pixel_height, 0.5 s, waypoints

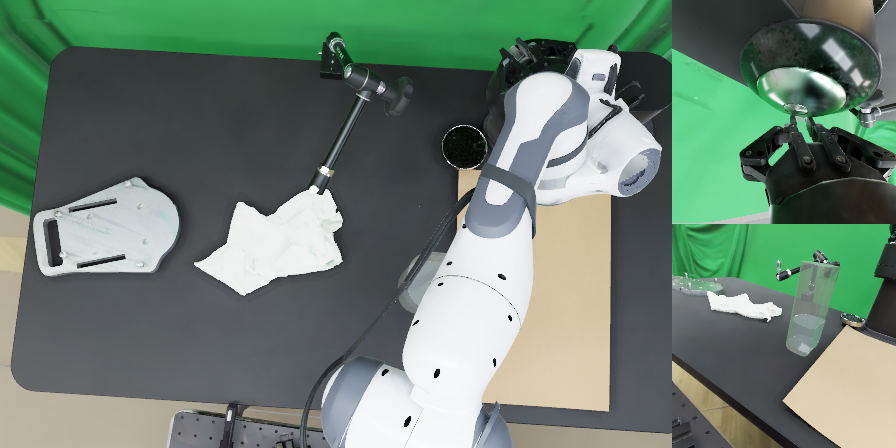R 276 1112 460, -28 62 73, -83 23 -51, 19. Camera 1426, -1 99 16, 100 1 0

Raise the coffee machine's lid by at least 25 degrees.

R528042349500500516481
